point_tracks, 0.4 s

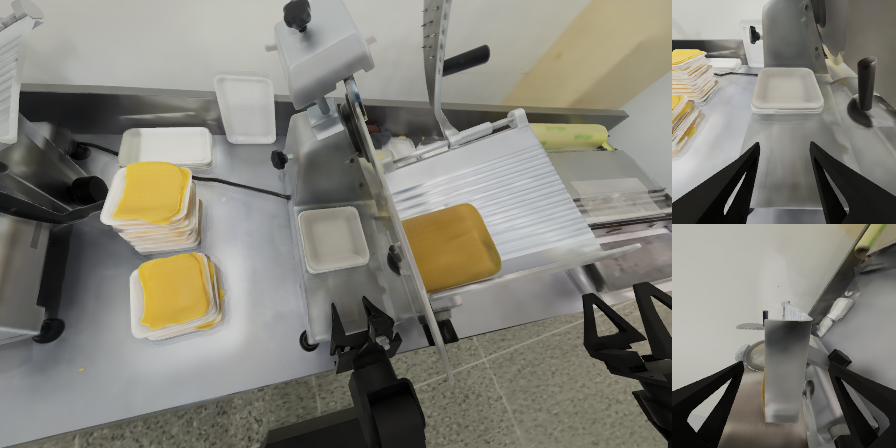R 375 99 329, -20 -88 44, 29 37 88, 99. L 25 149 444, -28 -64 72, 96 -13 26, 57. Camera 580, 18 -47 -86
0: (691.0, 405.8, 0.276)
1: (653.7, 292.3, 0.277)
2: (589.1, 302.2, 0.381)
10: (376.8, 379.1, 0.358)
11: (369.7, 302.1, 0.454)
12: (329.6, 311.3, 0.433)

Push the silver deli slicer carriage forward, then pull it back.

0: (692.4, 405.4, 0.276)
1: (655.6, 291.7, 0.277)
2: (590.2, 302.1, 0.382)
10: (376.8, 379.0, 0.357)
11: (369.9, 301.9, 0.453)
12: (329.4, 311.3, 0.433)
